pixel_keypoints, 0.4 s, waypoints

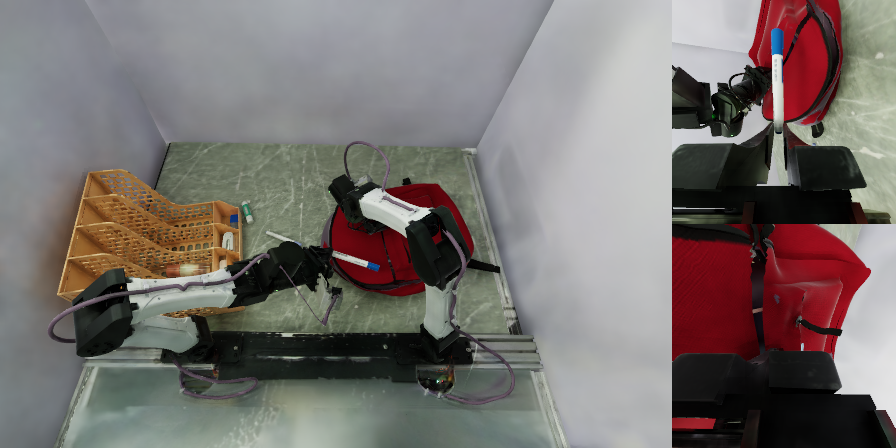R 155 1 1029, 49 0 87, 78 -45 -44, 0. L -17 78 877, 78 -13 61, -24 84 49, 14. Camera 960, 3 -52 -85

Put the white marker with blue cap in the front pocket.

R539503522552506518560499514 L453560500493550496494541504
